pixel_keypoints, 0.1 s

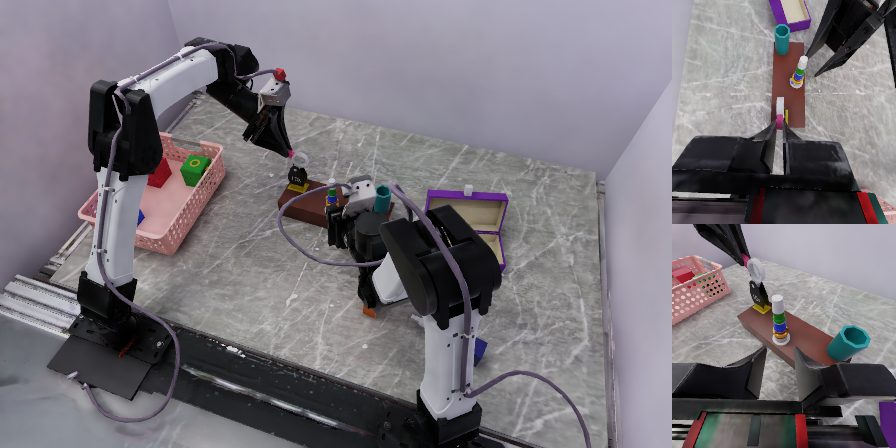R 8 -21 933, -33 -65 68, 94 -25 22, 44. L -107 -162 955, 80 57 21, -35 72 -60, 10. Camera 799, -1 -62 -78

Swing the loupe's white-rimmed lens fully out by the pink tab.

R525545500488491499519479501 L397351527444397512449387507
